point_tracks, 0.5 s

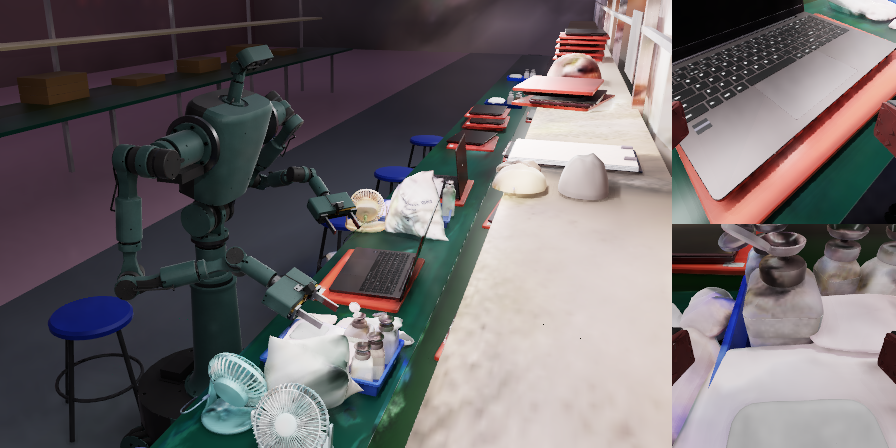R -26 226 1571, 84 51 -20, -40 31 -86, 85. L 32 12 2131, 45 68 -58, -87 17 -47, 86. Camera 853, 0 -94 -34
0: (285.8, 289.3, 1.595)
1: (333.9, 305.7, 1.616)
2: (316.5, 324.4, 1.525)
10: (329.8, 204.0, 2.200)
11: (332.0, 230.4, 2.106)
12: (358.9, 224.9, 2.156)

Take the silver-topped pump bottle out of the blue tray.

0: (303.8, 300.2, 1.576)
1: (352.0, 314.8, 1.605)
2: (338.5, 334.8, 1.511)
10: (329.8, 204.0, 2.200)
11: (332.0, 230.5, 2.106)
12: (358.9, 224.9, 2.156)
